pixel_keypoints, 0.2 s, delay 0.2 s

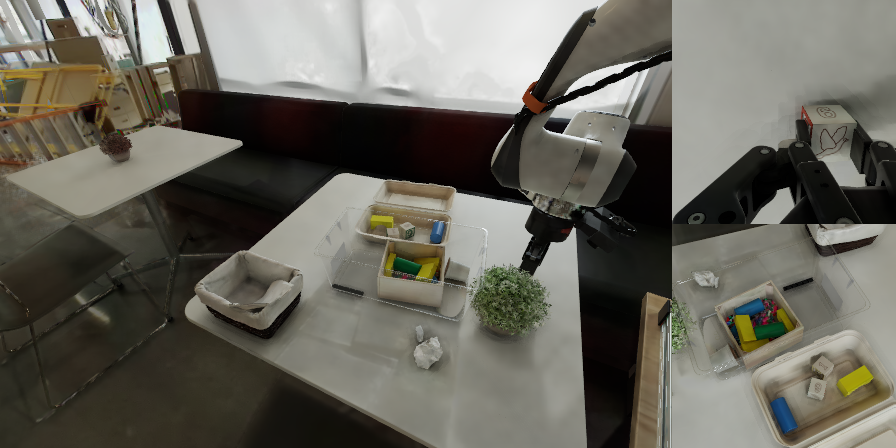R 402 117 703, -9 86 51, -62 35 -70, 32. Camera 542, -7 -82 -56

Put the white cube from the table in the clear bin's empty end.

R710508499688576483686582515
